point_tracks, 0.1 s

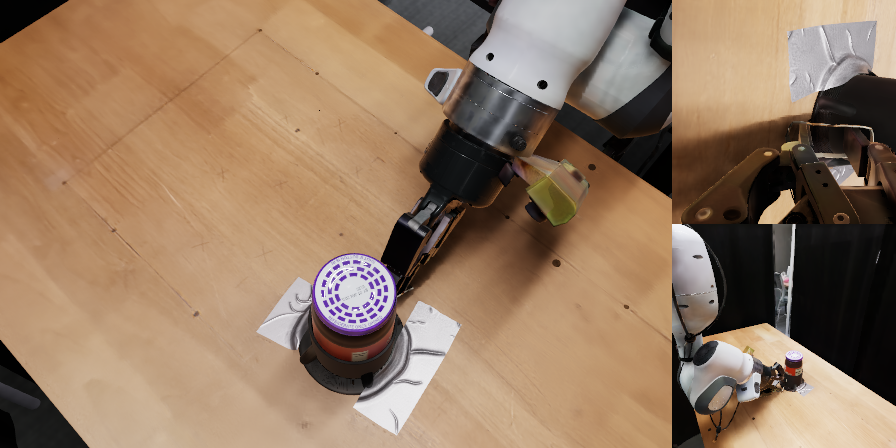R 55 59 614, -44 81 38, -44 17 -88, 30. Camera 597, 0 -46 -89
0: (455.4, 181.4, 0.568)
1: (401.5, 278.2, 0.636)
2: (382.9, 291.5, 0.592)

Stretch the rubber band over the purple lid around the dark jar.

0: (456.9, 179.8, 0.568)
1: (404.4, 275.8, 0.640)
2: (382.7, 291.2, 0.588)
